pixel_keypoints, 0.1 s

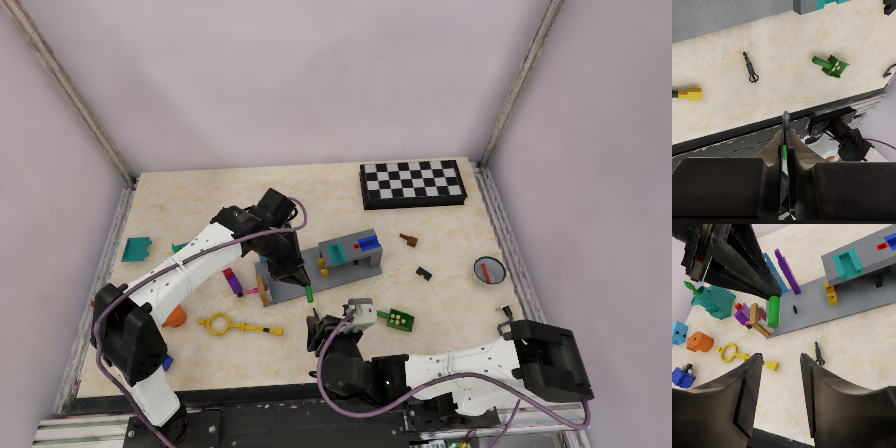R -33 203 835, -34 -65 68, 87 5 48, 41. L -71 125 884, 43 41 80, 87 -41 -27, 5. Camera 983, 0 -56 -83

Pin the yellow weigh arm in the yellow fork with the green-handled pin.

R497710499465633493493632499 L436555496473575496465579496
